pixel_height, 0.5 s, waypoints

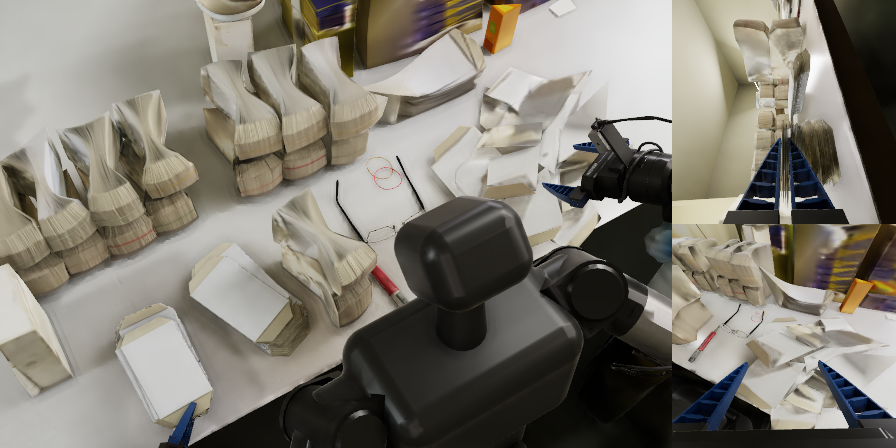R 414 1486 875, -65 59 48, 62 4 78, 101. L -248 1596 456, 25 5 97, 1 100 -5, 9. Camera 1667, 0 89 45, 100 0 0

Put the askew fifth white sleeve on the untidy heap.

L192411069500501500527
